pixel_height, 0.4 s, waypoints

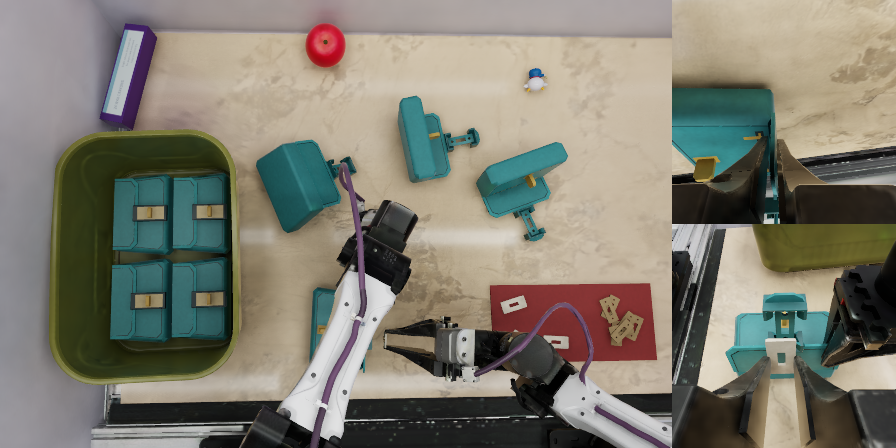R 119 748 -97, -99 13 6, 6 2 100, 22. L 84 807 -37, 9 99 -9, 99 -9 -5, 3. Camera 870, 4 99 12, 100 -4 0

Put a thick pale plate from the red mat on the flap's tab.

R393340124500501500478 L367300063500500500497
